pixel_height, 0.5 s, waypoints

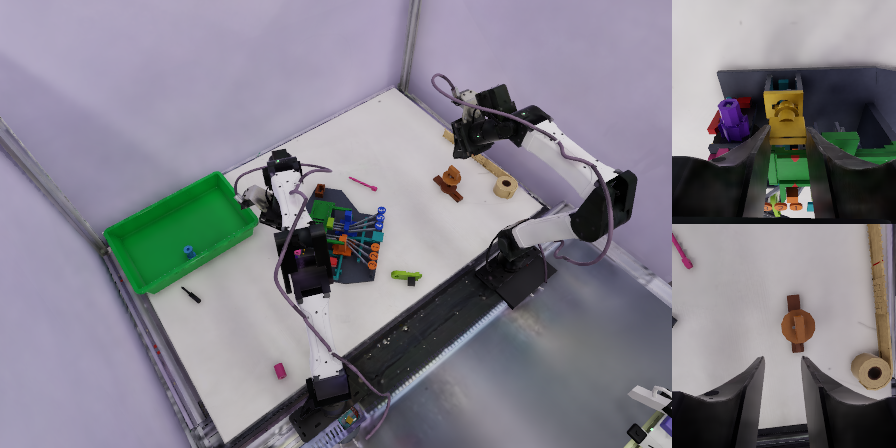R 337 846 805, -31 76 58, 88 -1 48, 32. L -123 954 618, -22 97 5, 21 0 98, 32. Camera 1055, 0 83 55, 100 0 0

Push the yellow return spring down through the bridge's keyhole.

R461150209500500500499 L292228114500499500468
